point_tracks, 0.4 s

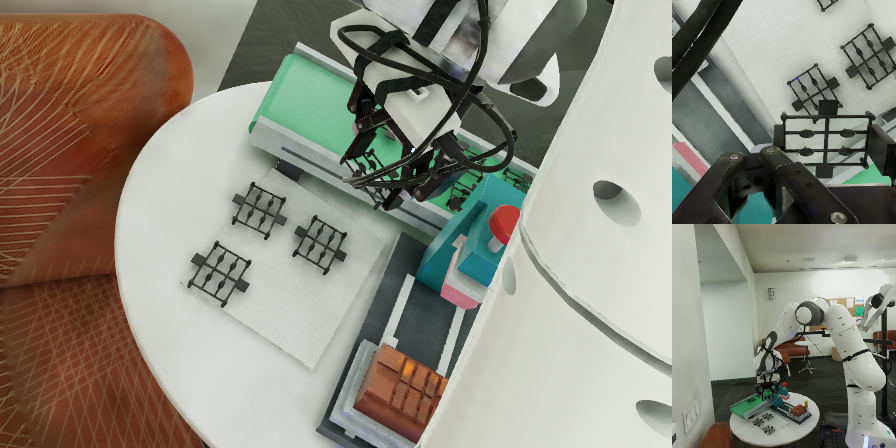R 37 -47 883, -40 60 69, -55 -76 35, 62. Camera 702, 40 -60 -69
0: (431.2, 91.1, 0.800)
1: (397.4, 208.2, 0.869)
2: (350.8, 146.2, 0.898)

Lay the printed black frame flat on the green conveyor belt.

0: (435.8, 67.5, 0.857)
1: (396.2, 163.5, 0.937)
2: (367.7, 137.5, 0.944)
